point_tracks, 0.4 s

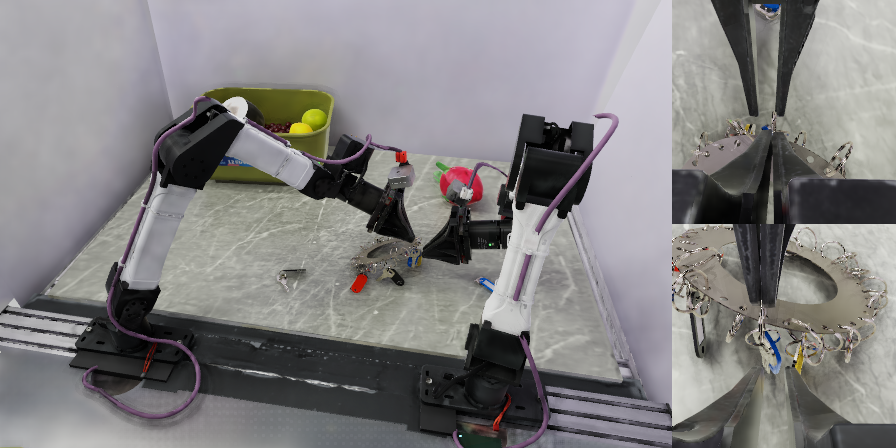R 190 52 957, -93 3 37, 28 -61 74, 13. L 150 21 943, 90 45 1, -29 59 -75, 2. Camera 705, 0 -78 -62
0: (488.6, 248.7, 0.913)
1: (426.7, 254.4, 0.945)
2: (428.8, 244.2, 0.969)
10: (357.0, 208.1, 0.942)
11: (408.8, 237.6, 0.934)
12: (410.6, 231.0, 0.951)

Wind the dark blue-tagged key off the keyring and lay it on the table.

0: (482.9, 250.4, 0.920)
1: (421.6, 256.2, 0.951)
2: (423.7, 246.1, 0.976)
10: (357.0, 208.1, 0.942)
11: (408.8, 237.3, 0.935)
12: (410.5, 231.3, 0.950)
